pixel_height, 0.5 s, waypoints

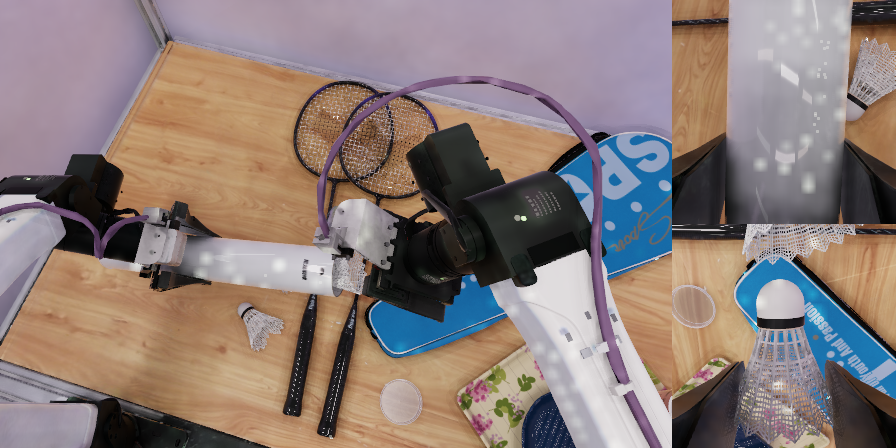R 98 536 135, -35 93 6, 22 2 97, 53. L -192 627 195, 88 47 -6, -14 14 -98, 64. Camera 745, 0 93 37, 100 0 0

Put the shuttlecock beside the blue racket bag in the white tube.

R372279193504501483493 L209259118500500500493
